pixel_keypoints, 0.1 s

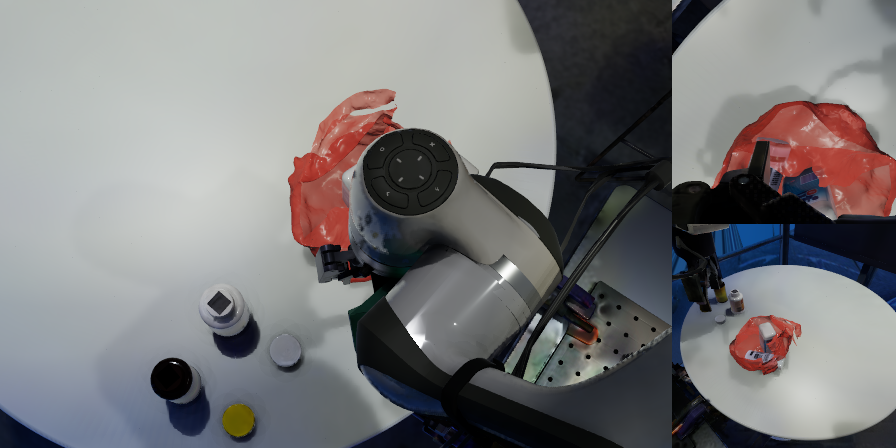R 55 48 1006, 0 25 97, -99 16 -4, 88. Camera 1184, 0 -25 -97

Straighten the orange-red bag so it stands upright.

R563536495605561496506585496
